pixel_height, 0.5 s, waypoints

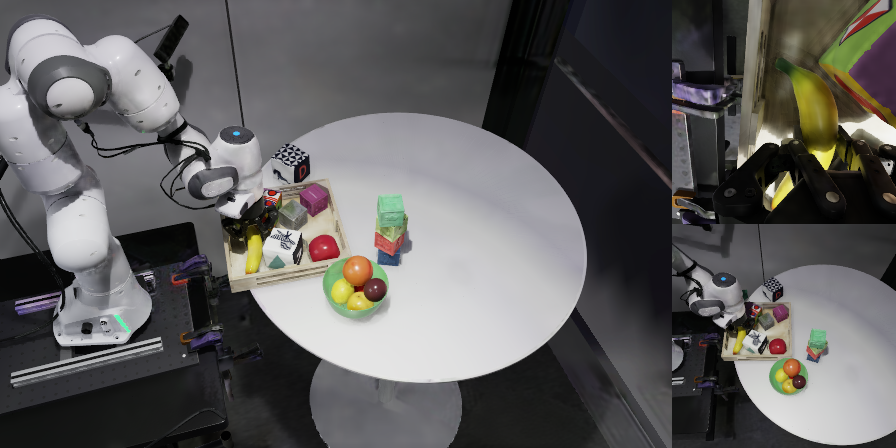R -207 1192 969, 0 100 0, 94 0 35, 34. Camera 1222, 0 76 65, 100 0 0

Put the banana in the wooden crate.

R254239030500500500512
